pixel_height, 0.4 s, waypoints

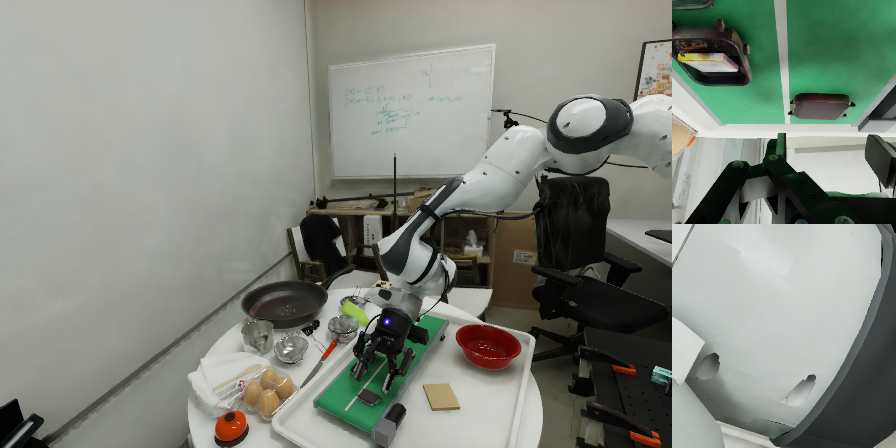R 57 518 628, -46 64 -61, 80 0 -60, 64. Camera 604, -1 24 97, 100 4 0

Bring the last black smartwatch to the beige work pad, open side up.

R370390066500511500501
